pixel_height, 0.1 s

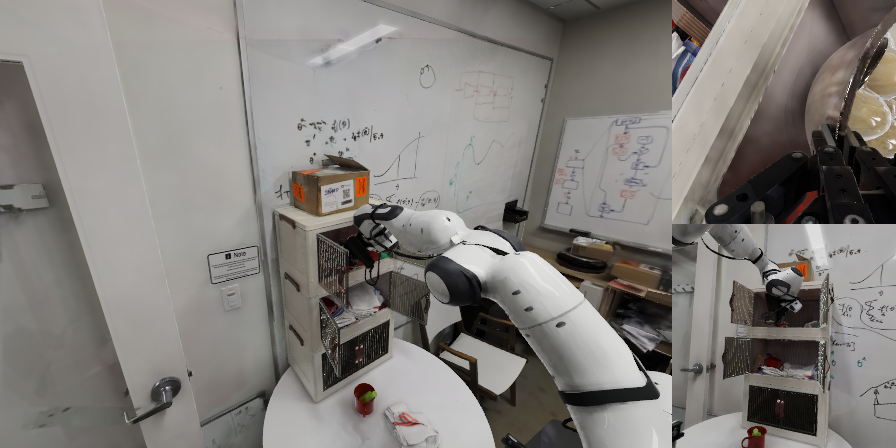R -15 499 1017, -72 66 21, -63 -75 19, 9. Camera 1105, -1 31 95, 100 2 0

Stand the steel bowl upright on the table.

R344258640501512502491
